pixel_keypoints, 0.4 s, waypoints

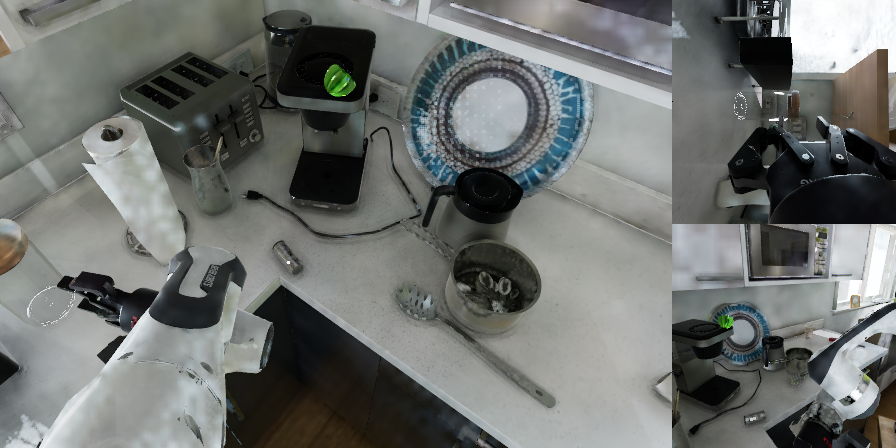R -429 115 708, -96 -19 22, -4 -65 -76, 62. Camera 823, 0 -63 -78

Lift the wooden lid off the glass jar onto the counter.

R268596542220589538194547534
